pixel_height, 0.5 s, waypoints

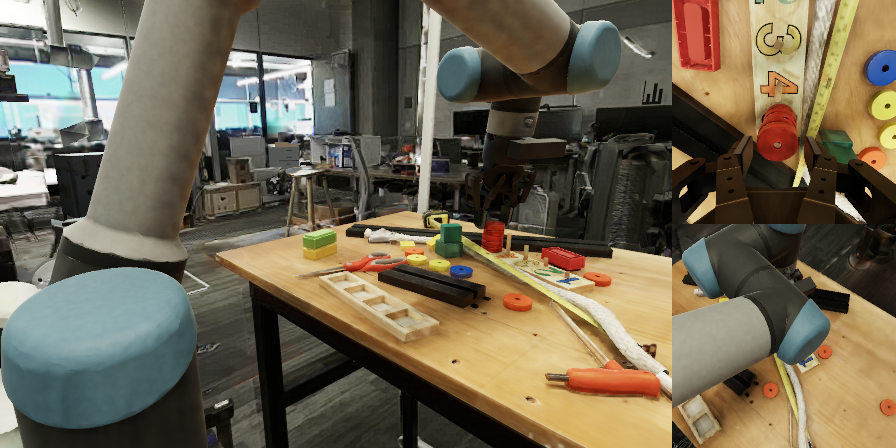R 286 169 726, -5 98 17, -94 0 -33, 46. Camera 244, -1 23 97, 100 3 0

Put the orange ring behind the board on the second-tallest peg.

R509208099496519502499
